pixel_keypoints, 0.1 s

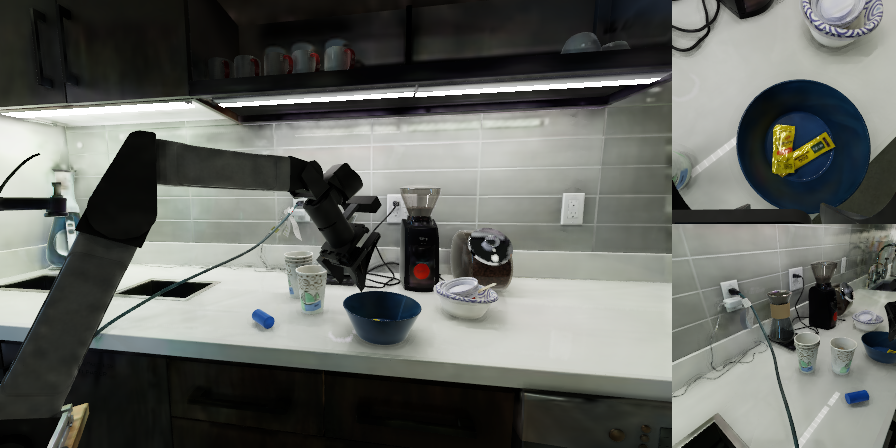R 29 124 579, 47 73 50, 67 7 -74, 60. Camera 315, -1 -99 -11

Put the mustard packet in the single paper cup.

R494534529508584522532597533
